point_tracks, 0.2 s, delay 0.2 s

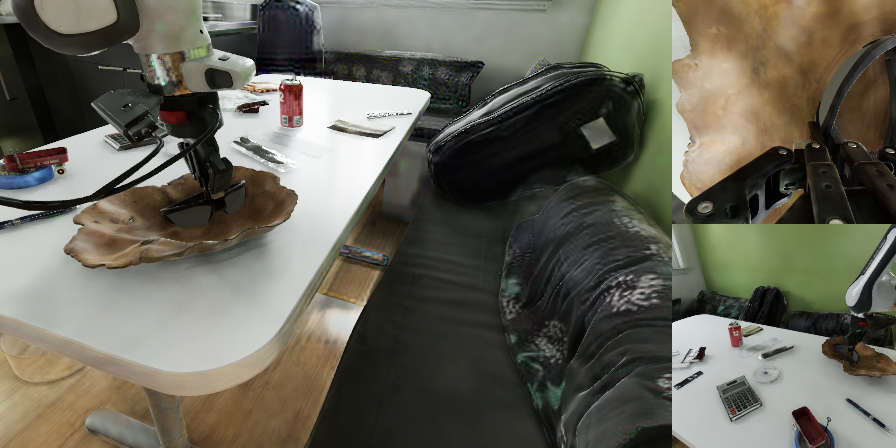R -180 -33 586, 6 82 56, -63 -41 66, 8. Camera 328, 4 -86 -51
0: (195.1, 124.9, 0.518)
1: (220.1, 205.8, 0.576)
2: (212.2, 198.9, 0.595)

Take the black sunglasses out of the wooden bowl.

0: (162.2, 80.4, 0.513)
1: (184.0, 168.3, 0.566)
2: (182.8, 163.6, 0.582)
